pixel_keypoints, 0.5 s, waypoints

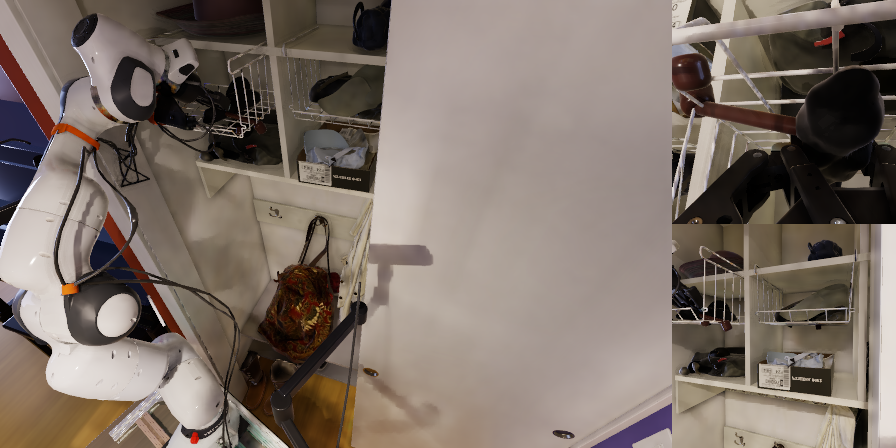R -301 -312 867, 39 7 92, -87 -29 39, 40. Camera 575, 0 -75 -66

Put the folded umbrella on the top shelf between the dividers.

R346282464387313476382311459
